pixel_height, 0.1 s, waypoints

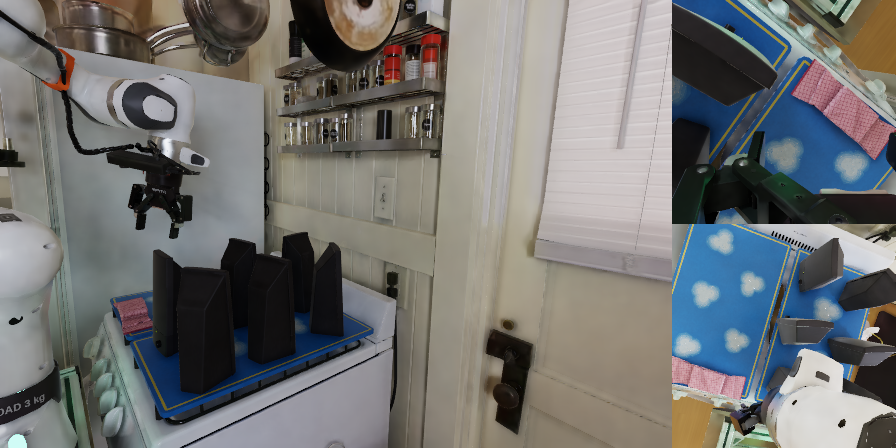R -410 171 782, -17 98 -5, -96 -15 25, 87. Camera 444, 0 17 99, 100 -3 0

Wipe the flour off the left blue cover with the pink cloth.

R142254213506443490500
